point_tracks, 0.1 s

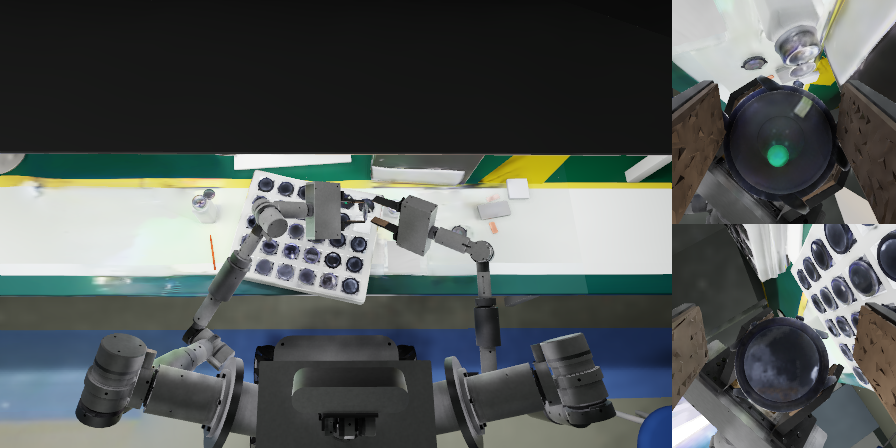R 115 -38 1254, -83 -36 43, -1 78 63, 64. L 64 -34 1255, 81 0 58, -1 -100 2, 47. Camera 1369, 2 -32 -95
0: (416.6, 226.0, 1.203)
1: (378.5, 198.3, 1.228)
2: (376.5, 222.3, 1.281)
10: (323.2, 210.9, 1.185)
11: (358.8, 199.7, 1.255)
12: (359.0, 223.9, 1.254)

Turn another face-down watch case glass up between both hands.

0: (413.3, 226.5, 1.202)
1: (375.5, 198.5, 1.227)
2: (373.4, 222.8, 1.280)
10: (323.2, 210.9, 1.184)
11: (358.8, 201.9, 1.255)
12: (359.0, 221.7, 1.254)
